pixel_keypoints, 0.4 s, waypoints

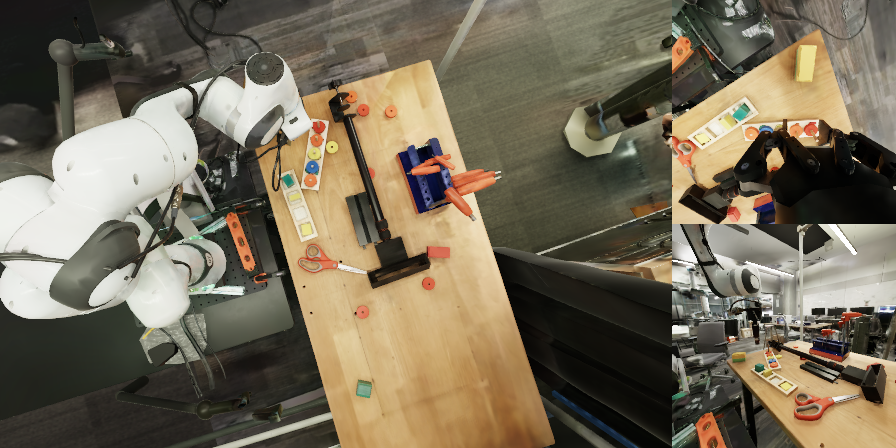R -119 -265 988, 1 5 100, 22 -97 4, 53. Camera 1072, -1 -6 -100

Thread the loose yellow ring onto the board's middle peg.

R480345508479389506485346508
